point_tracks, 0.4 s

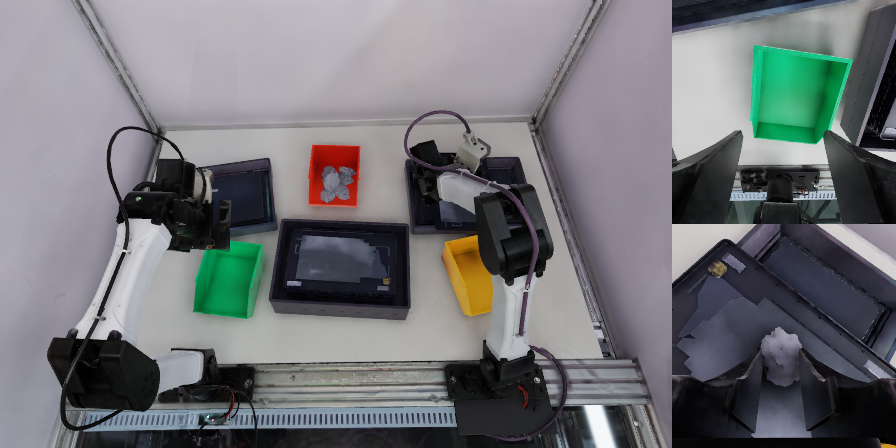R 335 -92 1079, 75 -18 63, 59 62 -52, 34. L -273 44 888, 3 13 99, 100 -2 -3, 79. Camera 953, -3 -52 -85
0: (438.7, 194.5, 1.003)
1: (458.9, 182.1, 1.093)
2: (474.5, 194.1, 1.065)
10: (184.9, 239.4, 0.769)
11: (230.0, 244.6, 0.887)
12: (183.4, 245.3, 0.890)

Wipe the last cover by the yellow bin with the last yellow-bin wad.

0: (439.2, 208.9, 0.967)
1: (463.2, 194.8, 1.049)
2: (472.5, 203.2, 1.035)
10: (184.9, 239.4, 0.769)
11: (230.2, 244.6, 0.887)
12: (183.2, 245.3, 0.890)
